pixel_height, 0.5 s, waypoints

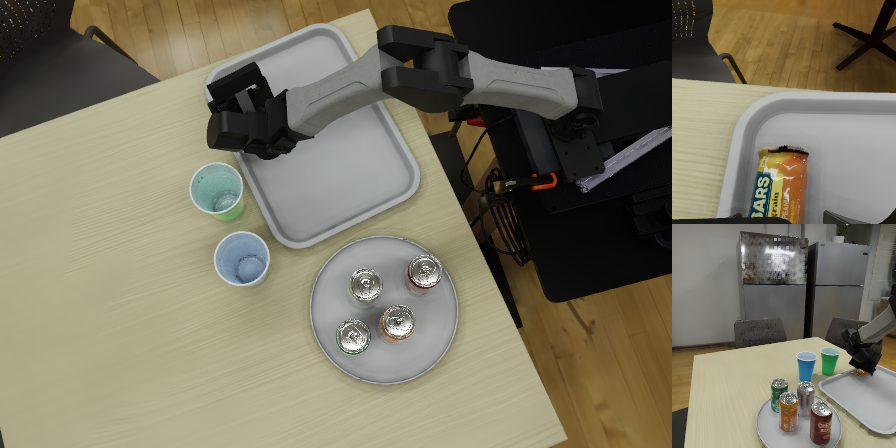R -182 1081 494, -40 58 71, 87 0 49, 62. Camera 1104, -1 97 25, 100 1 0

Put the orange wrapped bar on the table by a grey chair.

R247121021499499499462
